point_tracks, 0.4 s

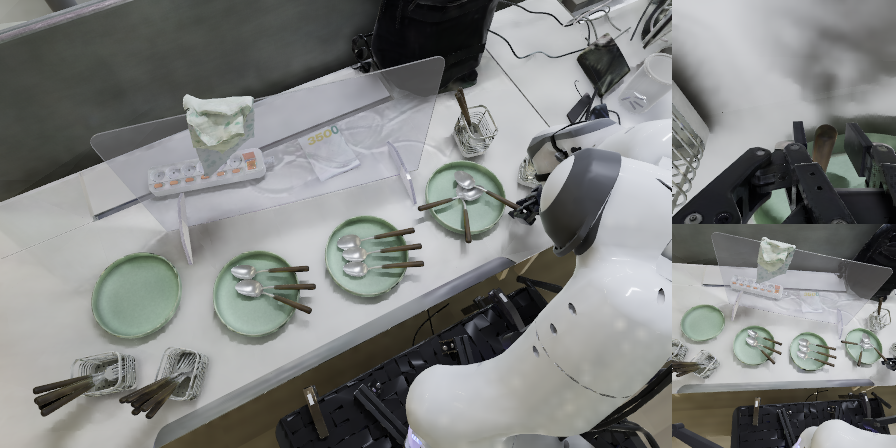R 466 -38 1090, -25 18 95, -62 73 -30, 36. Camera 1039, 0 -38 -92
0: (551.9, 197.7, 0.976)
1: (523.1, 201.4, 1.099)
2: (512.4, 216.9, 1.082)

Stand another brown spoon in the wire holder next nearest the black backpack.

0: (551.7, 198.1, 0.975)
1: (522.5, 202.3, 1.097)
2: (512.6, 216.7, 1.082)
